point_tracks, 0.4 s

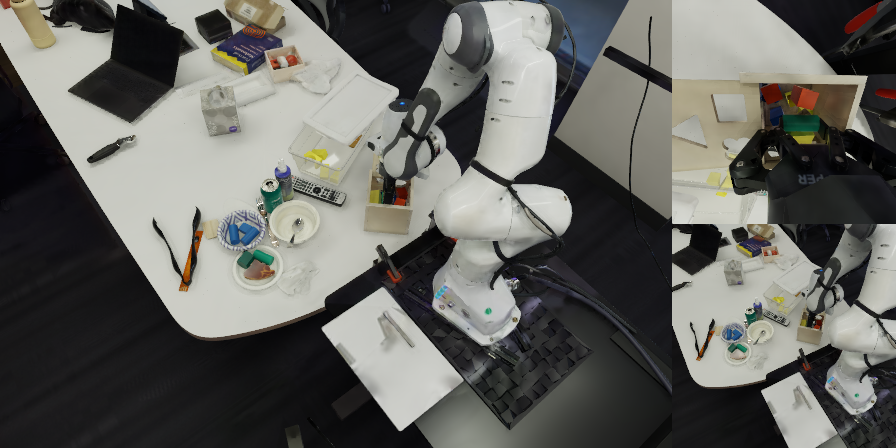R 155 -79 1457, -3 64 77, -11 76 -64, 60. Camera 1274, 0 -55 -83
0: (391.1, 169.7, 1.365)
1: (387.0, 188.9, 1.482)
2: (386.0, 207.8, 1.431)

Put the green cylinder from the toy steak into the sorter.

0: (390.0, 170.0, 1.366)
1: (386.8, 186.9, 1.488)
2: (385.0, 209.2, 1.430)
